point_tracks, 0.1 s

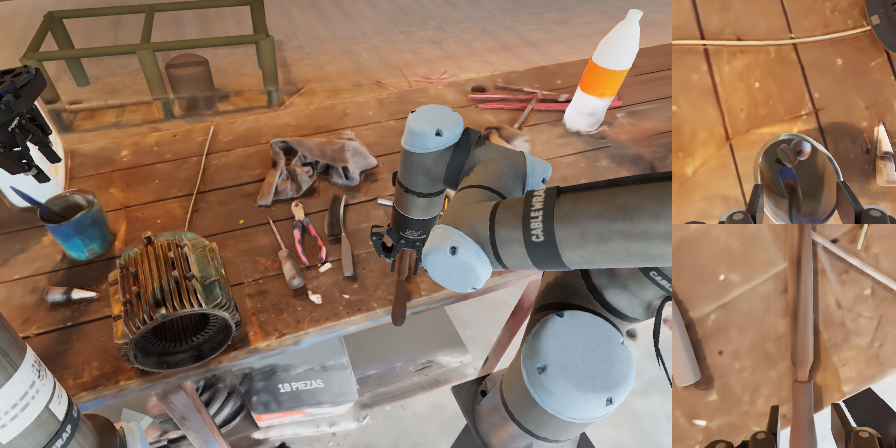R 127 78 798, 0 67 74, 98 13 -11, 38. L -521 -101 779, 21 65 73, 5 74 -67, 52. Camera 715, 0 -67 -74
0: (413.4, 222.6, 0.709)
1: (388.8, 264.0, 0.801)
2: (420.4, 268.5, 0.795)
10: (-3.7, 112.6, 0.692)
11: (40.2, 181.6, 0.755)
12: (56.1, 155.6, 0.804)

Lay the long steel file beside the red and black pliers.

0: (414.2, 224.0, 0.710)
1: (389.7, 265.2, 0.802)
2: (421.2, 269.8, 0.795)
10: (-3.6, 112.7, 0.692)
11: (40.4, 181.7, 0.755)
12: (56.2, 155.6, 0.804)
